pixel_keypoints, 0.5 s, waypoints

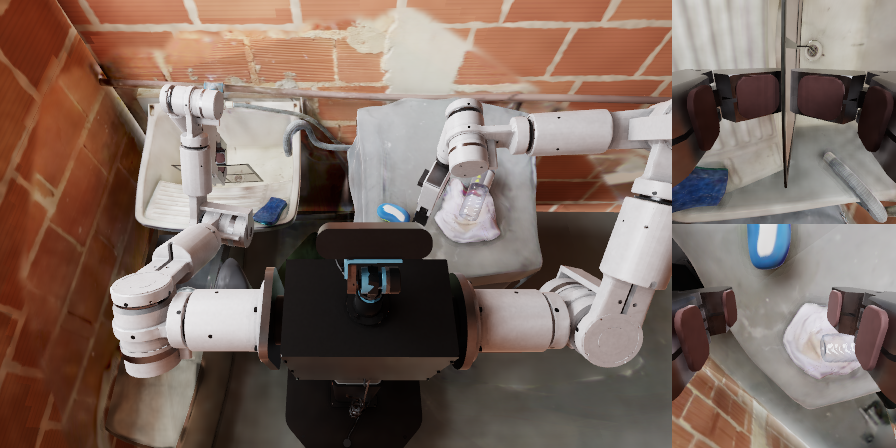R 261 -43 1166, 6 36 93, 52 -81 28, 101. L -379 -183 1386, 2 25 97, 1 -97 25, 4. Camera 1152, -1 -47 -88

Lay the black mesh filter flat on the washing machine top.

R599449500582502500600451500 L351354393385369388385374390
